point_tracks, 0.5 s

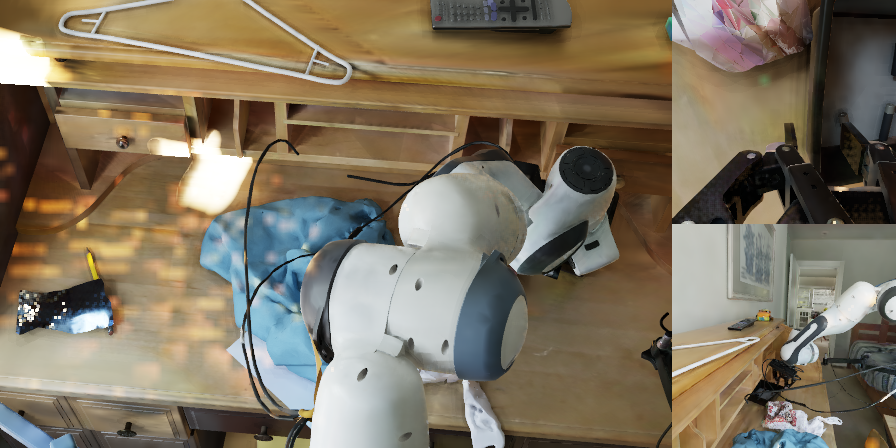R 349 46 1501, 10 34 94, 37 -88 28, 35. Camera 1352, 0 -56 -83
0: (565.7, 227.7, 1.388)
1: (550.5, 268.5, 1.493)
2: (561.0, 237.9, 1.508)

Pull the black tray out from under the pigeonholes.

0: (565.5, 227.0, 1.390)
1: (550.7, 268.2, 1.494)
2: (561.0, 237.7, 1.510)
